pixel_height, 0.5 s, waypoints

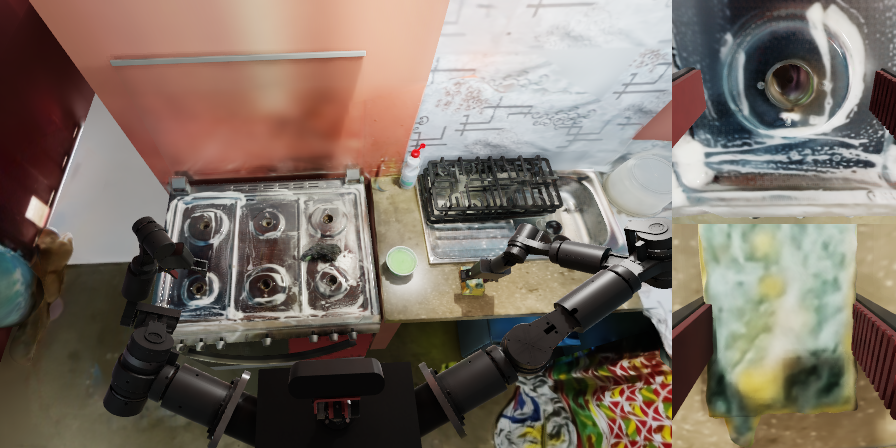R 505 1331 478, 1 99 15, 100 0 -8, 62. L -487 1211 450, -1 100 1, 100 1 4, 86. Camera 1366, 0 88 47, 100 0 0

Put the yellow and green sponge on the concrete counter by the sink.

R473280034500500500523 L192276155500500500500
